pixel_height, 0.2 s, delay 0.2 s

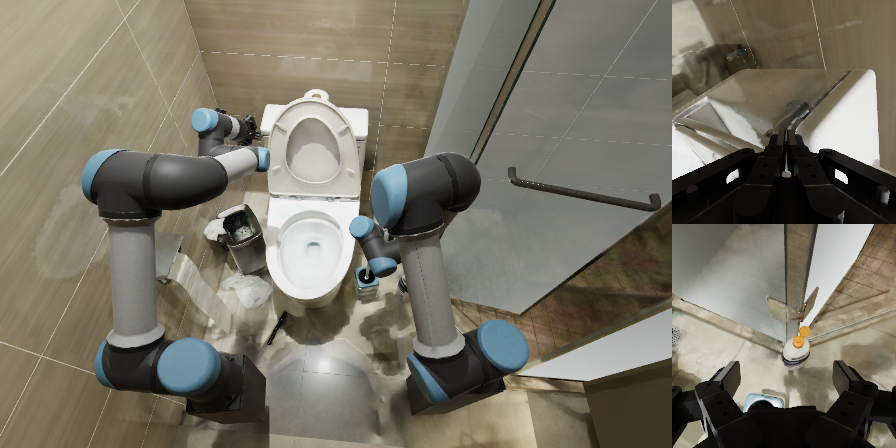R 229 1155 646, 52 83 19, 35 0 -94, 80. L -298 927 1005, 34 74 58, 37 -67 64, 2. Camera 1641, 0 84 55, 100 0 0

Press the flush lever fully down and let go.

R396249486500500500501 L257140689500500500499
